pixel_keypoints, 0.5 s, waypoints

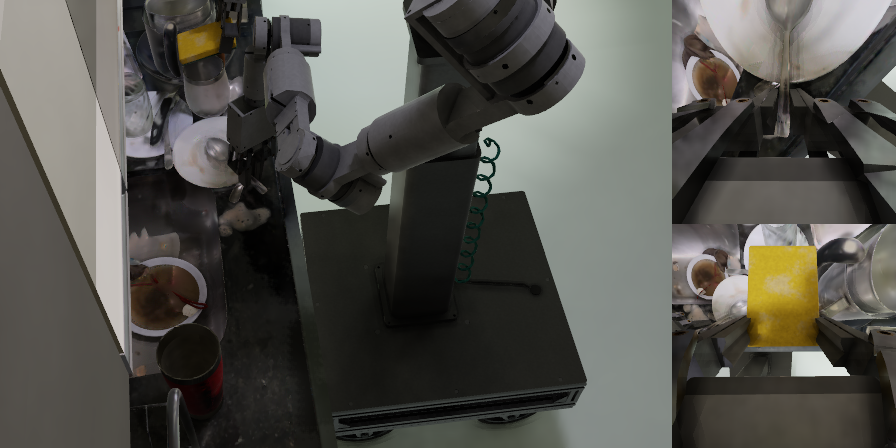R -213 -357 1582, -25 61 75, -17 -79 59, 64. L -163 -92 1589, -13 59 79, 74 -47 47, 13. Base. Camera 1429, 0 -59 -81

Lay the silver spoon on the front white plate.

R398144500390240501386199499 L419366504422425503411435505 B500500500
